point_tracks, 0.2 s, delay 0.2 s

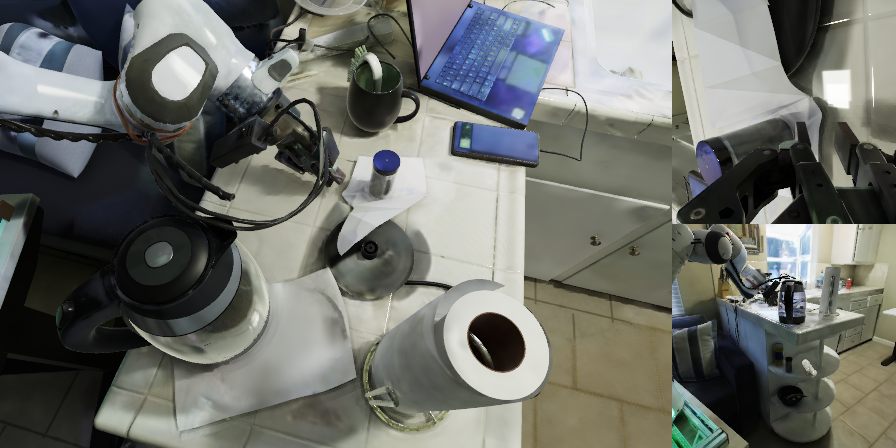R -6 -80 624, 64 58 50, -65 6 76, 25. Camera 876, 1 -45 -89
0: (282.6, 127.2, 0.564)
1: (341.2, 175.1, 0.607)
2: (324.6, 179.3, 0.641)

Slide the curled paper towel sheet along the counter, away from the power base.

0: (296.2, 139.2, 0.575)
1: (353.0, 184.6, 0.620)
2: (335.6, 188.4, 0.653)
